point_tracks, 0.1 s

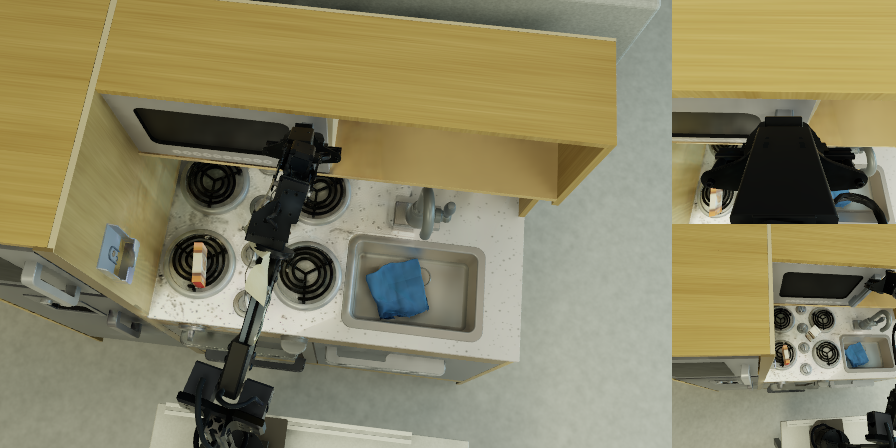R -41 -113 924, 6 -46 89, 100 10 -2, 18. Camera 1249, 0 -30 -95
0: (295.3, 175.9, 0.818)
1: (291.9, 140.1, 0.925)
2: (319.4, 142.6, 0.924)

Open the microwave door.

0: (295.2, 175.9, 0.818)
1: (298.4, 140.6, 0.924)
2: (312.9, 142.0, 0.924)
